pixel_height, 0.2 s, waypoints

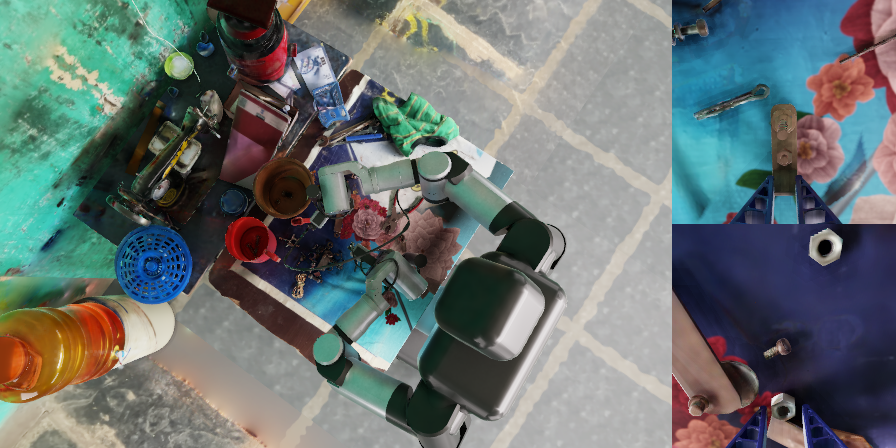R 0 1487 249, 0 100 0, -79 0 62, 23. L 117 1484 45, -21 97 15, 56 0 83, 15. Camera 1501, 0 99 12, 100 0 0

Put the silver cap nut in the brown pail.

R337200012500500500477 L374265016500501500485
